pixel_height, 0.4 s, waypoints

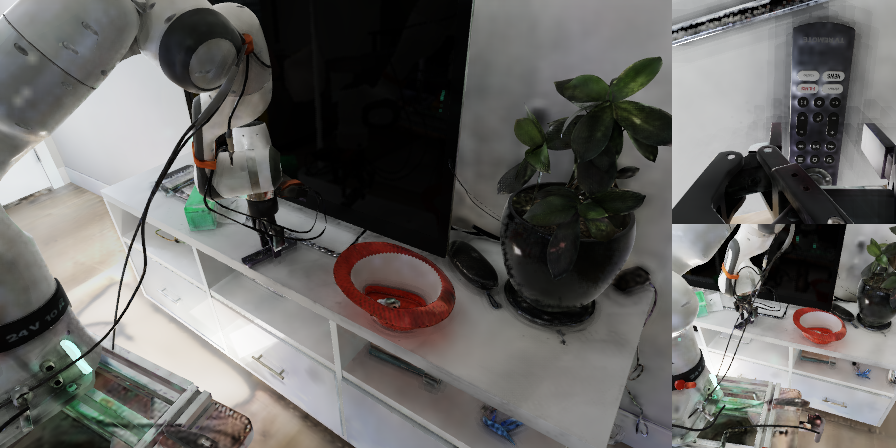R -226 663 933, -1 100 -3, 59 -2 -81, 60. Camera 685, -4 54 84, 100 8 0

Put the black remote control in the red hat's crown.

R271251015502501499441
